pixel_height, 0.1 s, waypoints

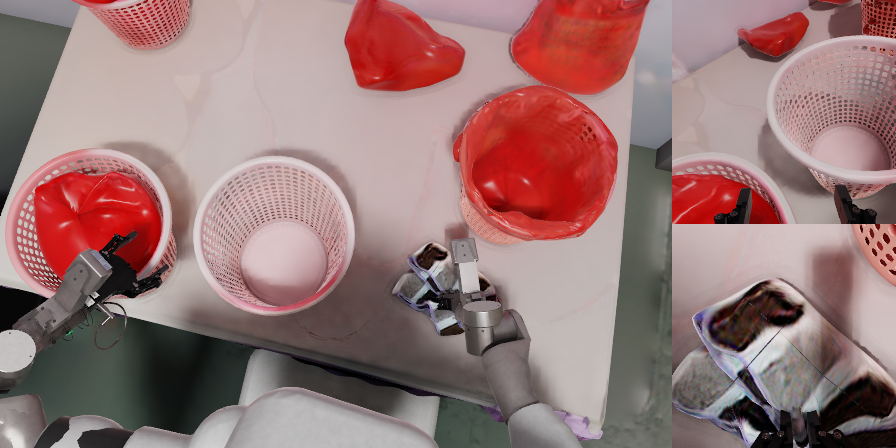R 247 1307 225, -4 92 38, 100 0 10, 11. L -315 1001 239, 55 51 67, 69 17 -70, 69. Camera 1355, 0 96 28, 100 0 0

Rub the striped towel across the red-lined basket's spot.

R461298044498499499489 L146254355500500500501
